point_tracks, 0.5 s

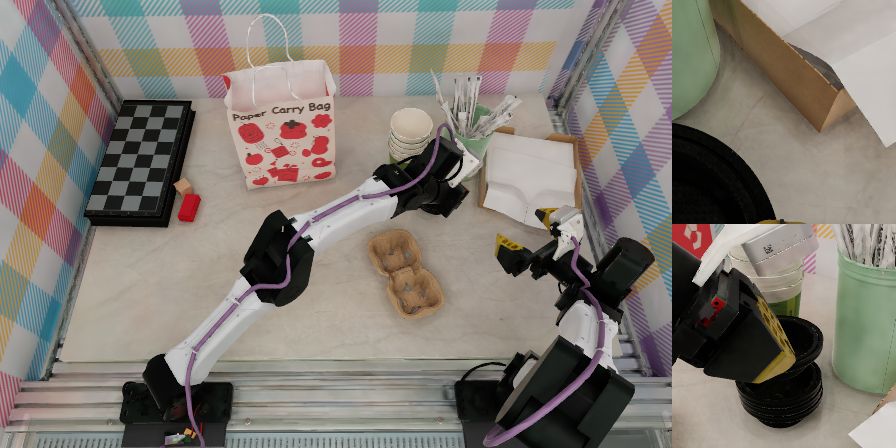R 339 6 887, -53 -63 57, 85 -46 27, 93. L 253 -70 1022, 61 -3 79, 61 66 -45, 0. Camera 949, -1 -51 -86
0: (574.0, 272.7, 0.819)
1: (498.0, 241.9, 0.871)
2: (543.8, 213.3, 0.902)
10: (429.6, 189.3, 0.927)
11: (459.3, 193.8, 1.017)
12: (452.4, 187.7, 1.026)

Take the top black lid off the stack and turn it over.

0: (573.6, 271.1, 0.817)
1: (497.3, 240.4, 0.869)
2: (542.7, 212.9, 0.903)
10: (427.0, 187.2, 0.913)
11: (457.7, 191.2, 1.003)
12: (450.8, 185.2, 1.012)
